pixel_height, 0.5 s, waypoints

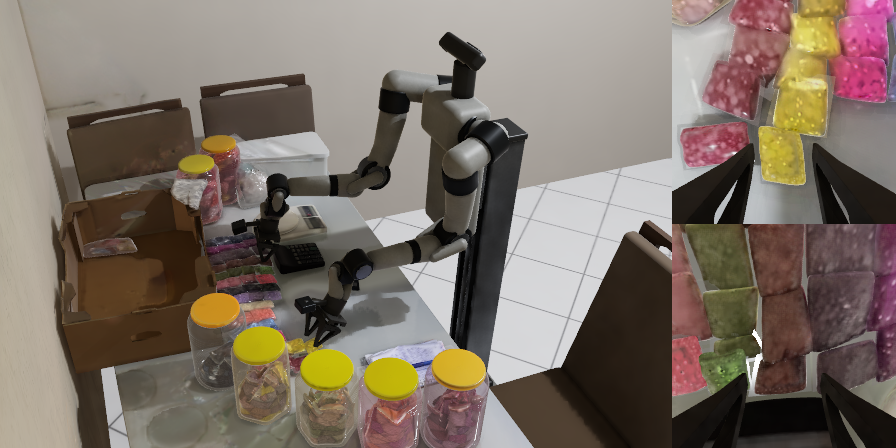R -224 1302 1746, -22 98 -4, -20 0 98, 57. L -61 1307 1378, -49 82 -29, -52 0 86, 45. Camera 1342, 0 56 83, 100 0 0

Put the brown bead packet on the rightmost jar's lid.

R264260016500500500494 L314344015500500500501
